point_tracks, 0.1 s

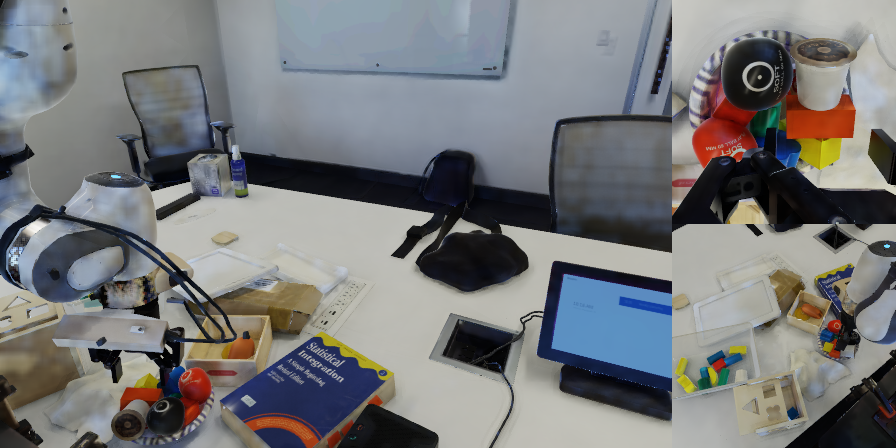R -314 249 724, -9 90 44, -100 -8 -5, 70. Camera 631, -3 -90 -44
0: (133.6, 318.4, 0.672)
1: (169.9, 379.8, 0.726)
2: (112.8, 376.6, 0.721)

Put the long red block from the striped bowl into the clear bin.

0: (133.2, 319.8, 0.674)
1: (169.6, 380.3, 0.730)
2: (112.1, 378.6, 0.722)
